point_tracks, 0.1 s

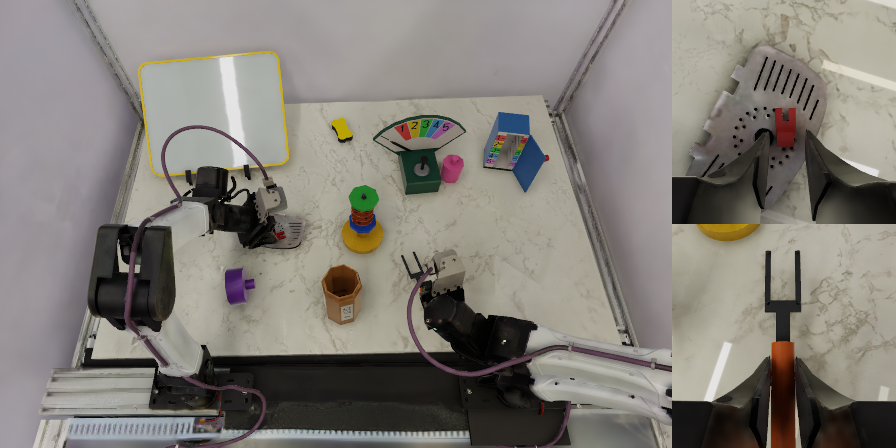R 188 145 941, -24 -46 86, 95 -27 12, 18. L -145 20 1052, 73 9 68, 33 82 -47, 28. Camera 963, -3 -50 -87
0: (455.2, 334.4, 0.838)
1: (419.5, 298.0, 0.939)
2: (436.8, 292.5, 0.943)
10: (225.2, 228.0, 0.970)
11: (275.1, 241.4, 1.040)
12: (269.5, 224.0, 1.063)

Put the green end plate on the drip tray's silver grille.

0: (455.3, 334.5, 0.838)
1: (423.6, 296.8, 0.940)
2: (432.9, 293.9, 0.942)
10: (222.8, 219.9, 0.932)
11: (274.9, 230.4, 1.005)
12: (267.2, 213.0, 1.027)
